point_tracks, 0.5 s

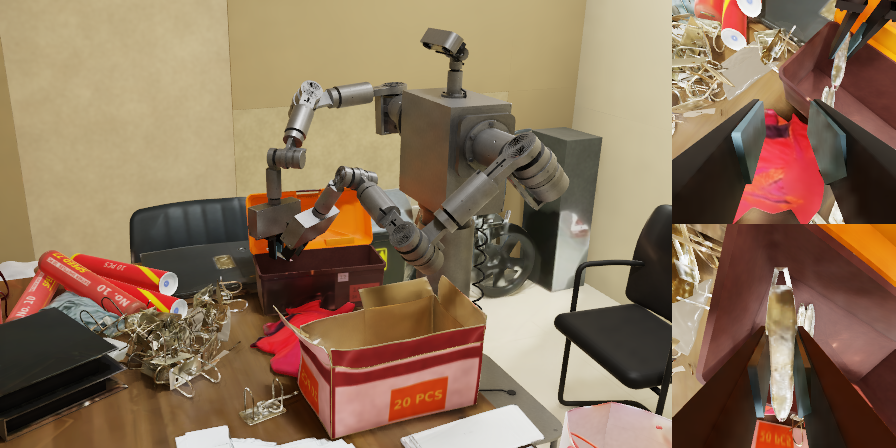R -171 83 2040, 0 94 34, 76 -22 61, 14. L -116 73 1884, -48 67 58, 55 -28 78, 33. Camera 934, 0 -94 -34
0: (274.8, 213.4, 1.999)
1: (271.2, 254.6, 2.030)
2: (280.9, 251.6, 2.051)
10: (312.7, 221.4, 1.815)
11: (297.8, 248.7, 1.905)
12: (285.9, 254.9, 1.863)

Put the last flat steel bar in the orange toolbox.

0: (291.1, 246.4, 2.042)
1: (288.9, 285.4, 2.078)
2: (294.3, 283.5, 2.091)
10: (312.7, 221.4, 1.815)
11: (297.9, 248.6, 1.905)
12: (285.8, 255.0, 1.863)
